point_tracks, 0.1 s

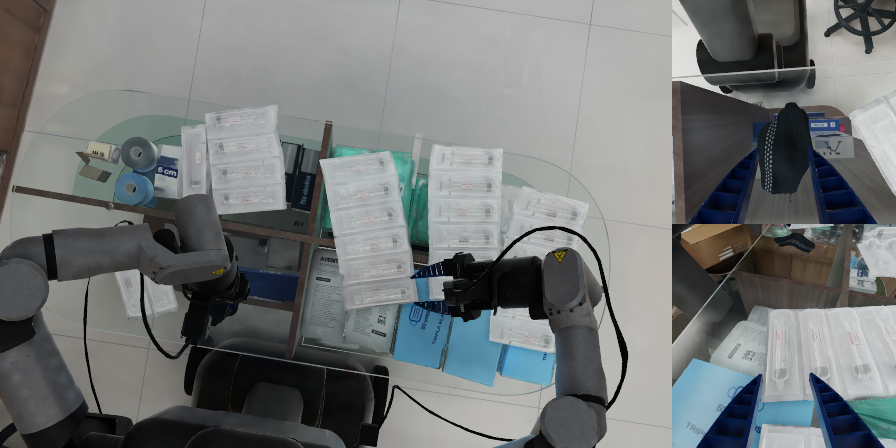R 162 126 1201, -81 12 57, -13 -99 3, 44. L -225 145 1193, -9 45 89, -98 -19 0, 45. Camera 1259, 1 -4 -100
0: (479.2, 285.2, 1.133)
1: (422.5, 306.2, 1.200)
2: (417.9, 272.9, 1.202)
10: (212.5, 276.5, 1.086)
11: (201.3, 296.9, 1.193)
12: (234.9, 303.3, 1.193)

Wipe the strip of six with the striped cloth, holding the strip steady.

0: (478.6, 285.5, 1.134)
1: (421.9, 306.4, 1.201)
2: (417.4, 273.4, 1.203)
10: (212.5, 276.6, 1.085)
11: (201.0, 296.9, 1.192)
12: (235.2, 303.4, 1.192)
